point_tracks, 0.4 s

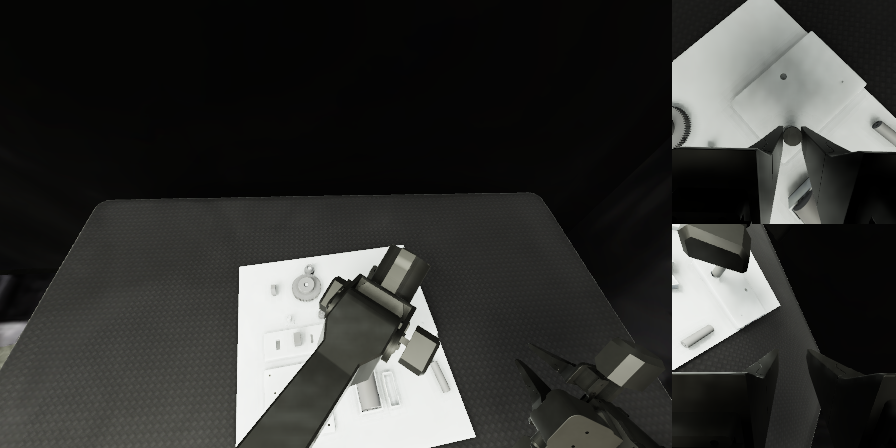R 262 182 406, -23 -40 89, 44 -86 -28, 25. L 77 175 540, 20 28 94, 83 46 -32, 14. Camera 602, 3 -62 -79
0: (628.2, 456.2, 0.299)
1: (520.9, 371.6, 0.412)
2: (541.8, 346.8, 0.399)
10: (373.4, 324.1, 0.427)
11: (387.4, 327.5, 0.534)
12: (370.9, 316.9, 0.545)

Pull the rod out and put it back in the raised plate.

0: (628.2, 456.1, 0.299)
1: (521.0, 371.6, 0.412)
2: (541.9, 346.7, 0.399)
10: (373.2, 324.7, 0.427)
11: (385.5, 327.5, 0.536)
12: (371.7, 318.3, 0.544)
